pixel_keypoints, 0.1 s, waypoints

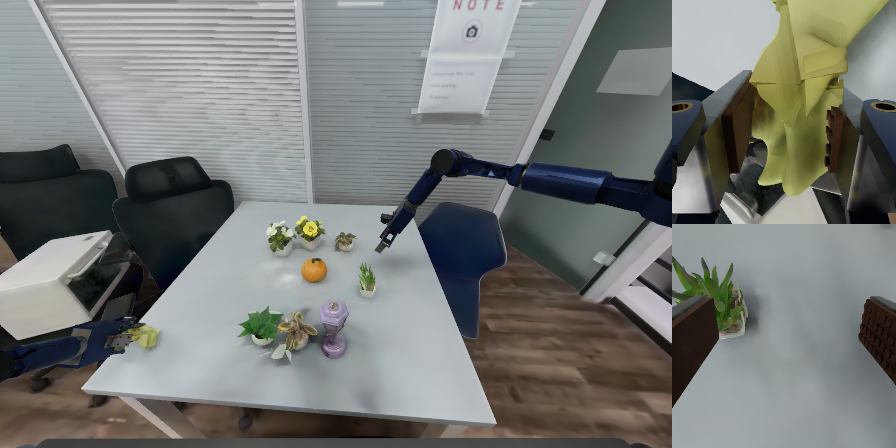R 152 68 778, -36 68 63, 36 -53 77, 66. L -578 310 657, -13 27 95, -11 95 -28, 27. Base. Camera 668, 0 -83 -55

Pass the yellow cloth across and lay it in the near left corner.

R563493500541542495547518505 L267680495296694483309640506 B500500499
